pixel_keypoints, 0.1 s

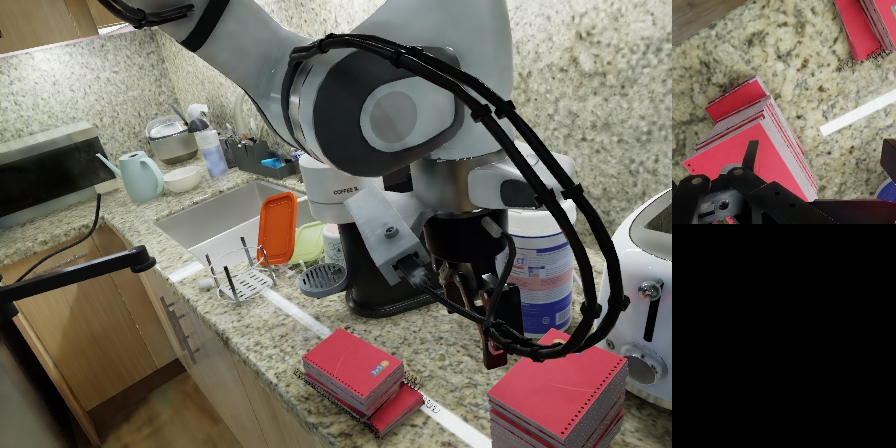R 147 119 474, 19 88 44, -17 -41 90, 88. Camera 498, -20 -88 -43

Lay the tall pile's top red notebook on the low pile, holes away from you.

R673538470717741467642643475
